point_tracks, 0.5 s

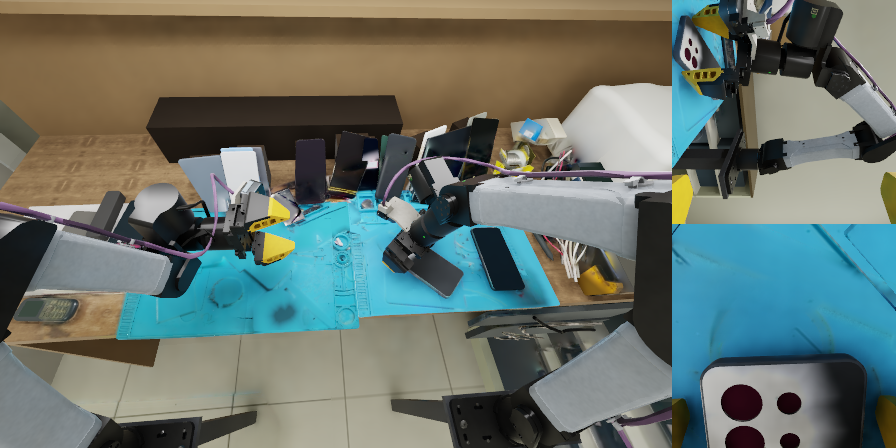R 154 50 625, -22 38 90, 66 -62 42, 92. L -87 12 472, 100 -3 7, 4 -55 -84, 92. Camera 565, 4 -53 -85
0: (431.7, 226.7, 0.517)
1: (389.4, 262.9, 0.601)
2: (416.5, 230.4, 0.649)
10: (214.3, 233.7, 0.464)
11: (281.7, 212.2, 0.425)
12: (289.2, 246.7, 0.519)

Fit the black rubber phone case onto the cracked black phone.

0: (431.5, 226.4, 0.517)
1: (389.8, 261.6, 0.602)
2: (415.7, 230.8, 0.648)
10: (214.3, 233.7, 0.464)
11: (281.7, 212.1, 0.424)
12: (289.2, 246.8, 0.519)
